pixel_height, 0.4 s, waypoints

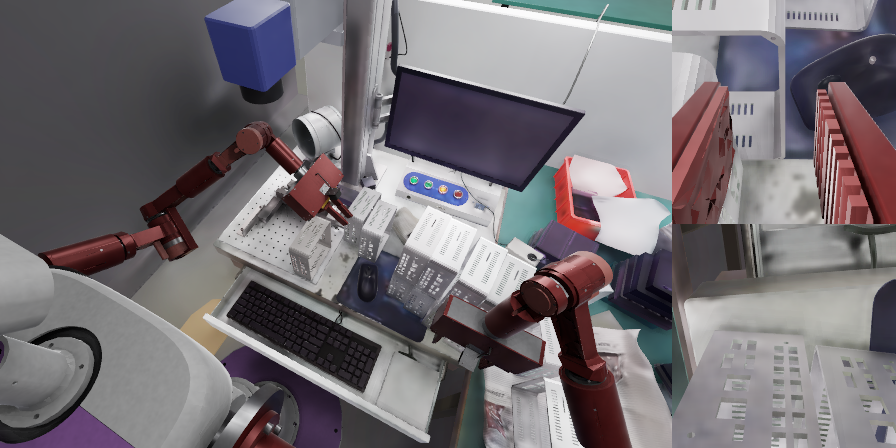R 260 662 147, -2 100 0, -87 -2 50, 92. L 24 634 474, 68 63 -37, -47 -2 -88, 20. Camera 789, 0 81 58, 100 0 0

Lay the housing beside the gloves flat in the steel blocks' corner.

L361237103506500513496
